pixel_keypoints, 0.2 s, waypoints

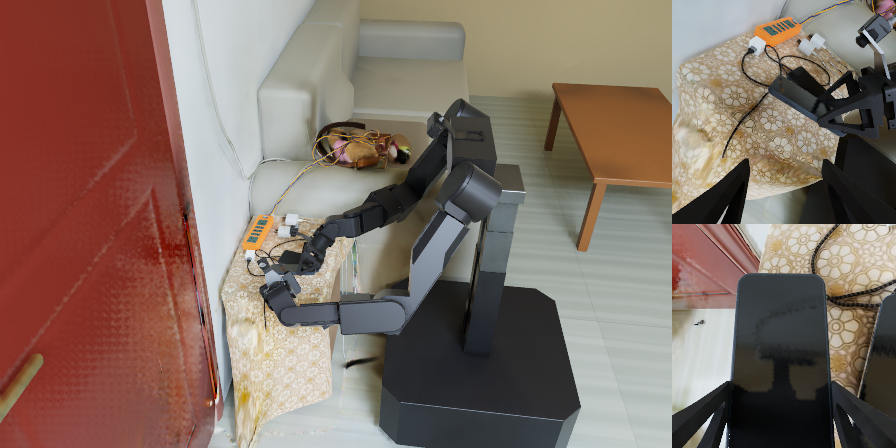R -110 139 1887, -59 77 24, 2 -28 96, 74. L -163 176 1728, -10 -11 99, 86 -51 3, 55. Camera 1239, 0 -83 -56

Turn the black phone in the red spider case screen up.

R487533492465583505467564495 L443601498455587499434601498
